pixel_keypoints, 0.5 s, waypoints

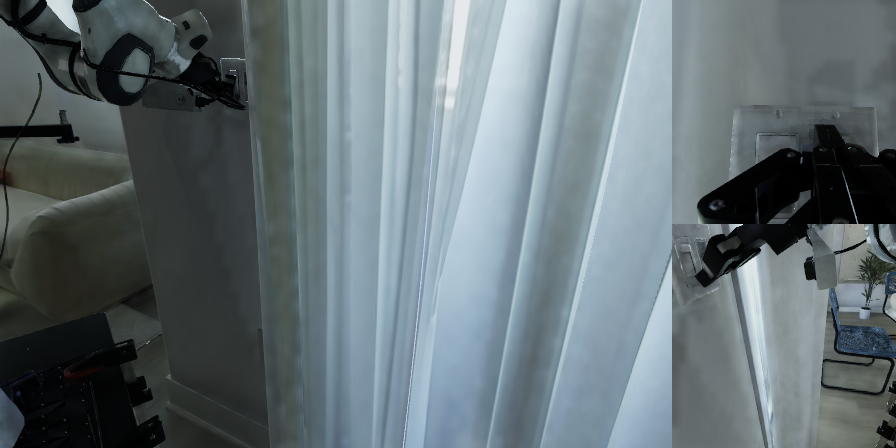R -230 -281 933, 40 18 90, -88 -19 43, 0. Camera 500, -1 -92 -39

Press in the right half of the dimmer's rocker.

R327228405377279414367279419
